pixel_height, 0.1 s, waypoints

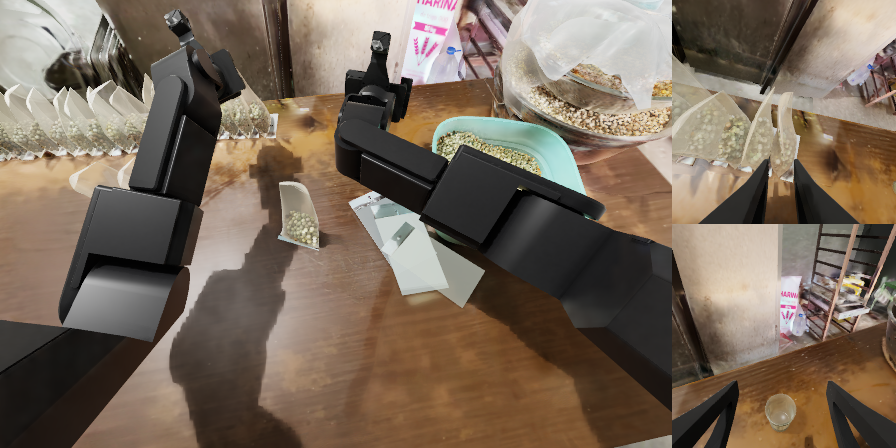R 93 362 526, 28 21 94, 96 -4 -28, 69. L -207 375 522, 4 64 77, 92 -33 23, 19. Base. Camera 517, 1 87 50, 100 -1 0

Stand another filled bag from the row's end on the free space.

R383081154500500500501 L234088125501499499499 B500500501
